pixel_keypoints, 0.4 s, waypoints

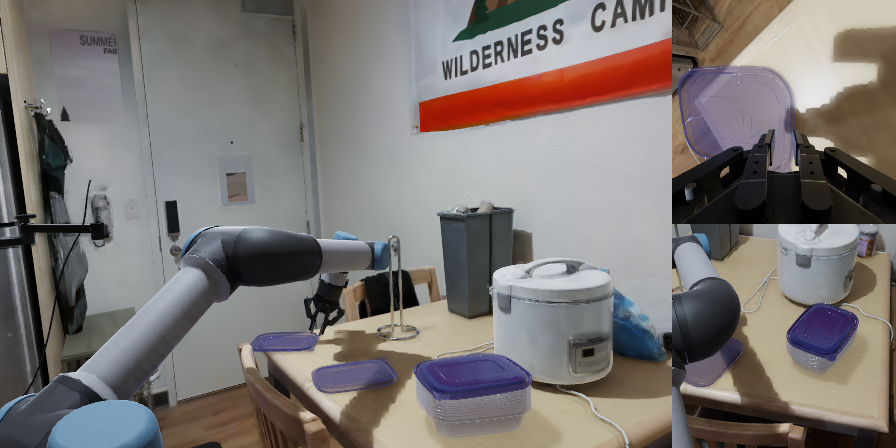R -57 317 1385, -30 94 15, 95 32 -7, 20. Camera 507, -6 -99 -11

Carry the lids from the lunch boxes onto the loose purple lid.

R520590430512647441523647444
